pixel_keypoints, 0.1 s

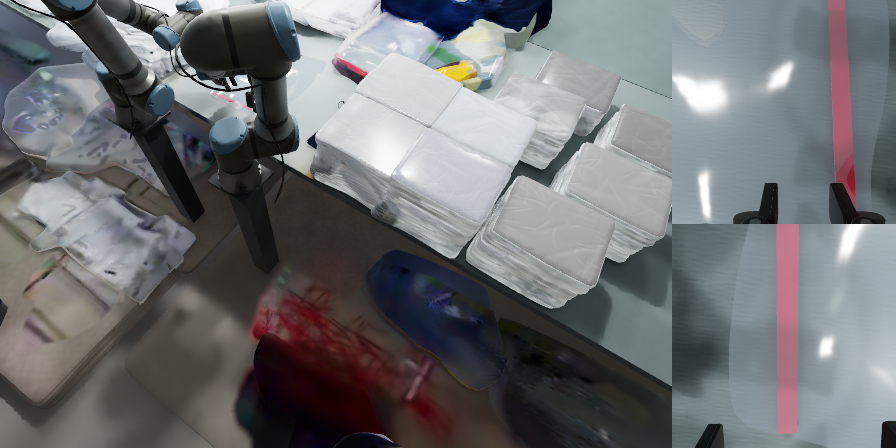R -276 -449 1445, -4 49 87, 45 -77 46, 88. L -407 -537 1487, 27 61 75, -46 76 -45, 33. Camera 1834, 4 -49 -87

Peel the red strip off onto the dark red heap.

R423285501421334504434313498 L381253502395298507398294497
